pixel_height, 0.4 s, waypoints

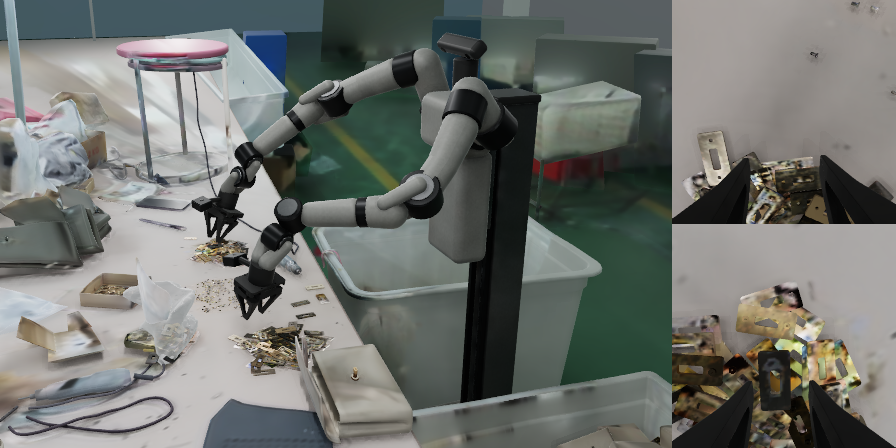R -341 769 2006, -34 93 -15, -73 -16 66, 34. L -186 781 1559, -21 96 17, 68 2 74, 43. Camera 828, 0 34 94, 100 0 0

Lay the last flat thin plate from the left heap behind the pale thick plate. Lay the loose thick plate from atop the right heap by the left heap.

R215236059500500500501 L236323040509487508489
